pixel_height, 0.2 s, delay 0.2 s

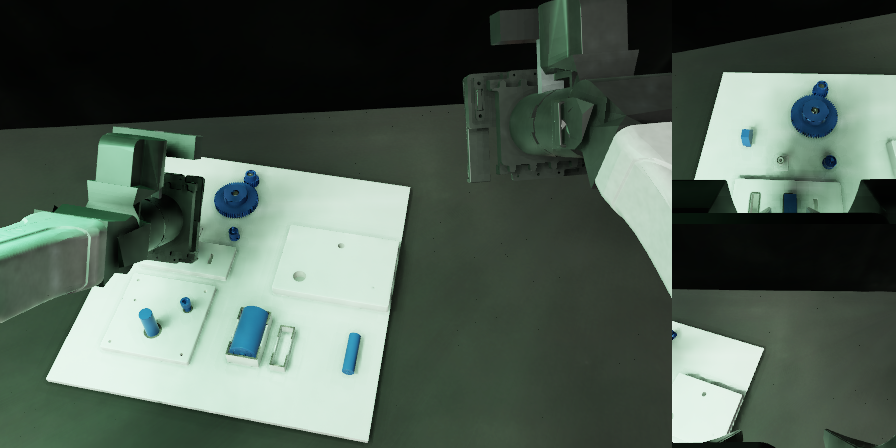R 181 502 478, -10 69 71, 99 2 13, 70. L -195 660 497, 10 68 72, 99 1 -15, 29. Camera 717, 0 78 63, 100 0 0

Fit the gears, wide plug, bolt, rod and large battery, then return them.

R506169215500500500499 L183244053500501499500
